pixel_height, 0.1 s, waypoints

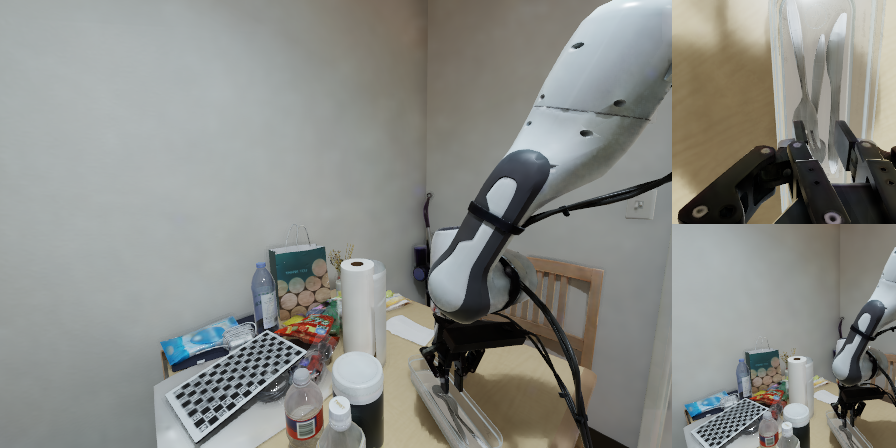R 232 435 482, 1 100 -1, -99 0 -12, 28. Camera 510, -1 15 99, 100 4 0

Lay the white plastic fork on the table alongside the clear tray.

R448393045502499501501
